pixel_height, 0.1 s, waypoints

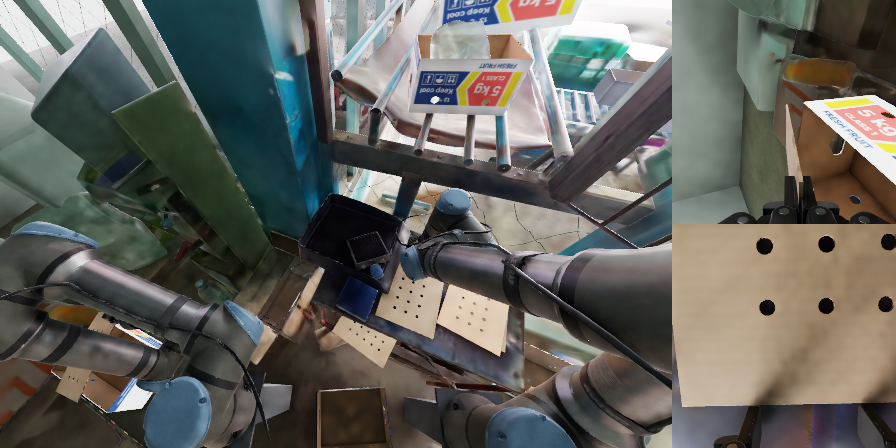R 284 770 379, 1 100 0, -92 1 40, 66. L -773 815 181, -89 45 3, 45 89 -4, 5. Camera 778, -3 83 56, 100 4 0

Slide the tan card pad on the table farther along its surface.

R420267008500499500500 L127312023481505489496
